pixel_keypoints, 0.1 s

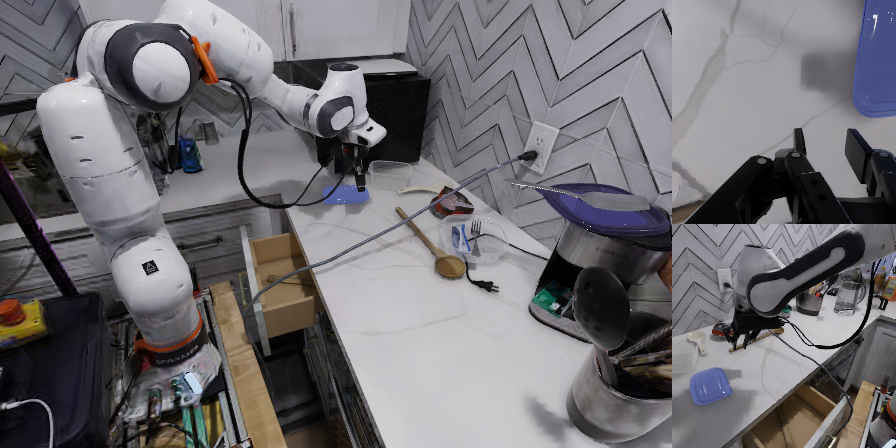R 74 -119 990, 15 69 70, -5 -71 71, 35. Camera 582, -1 -82 -57

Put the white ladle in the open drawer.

R534387521539443525536429517
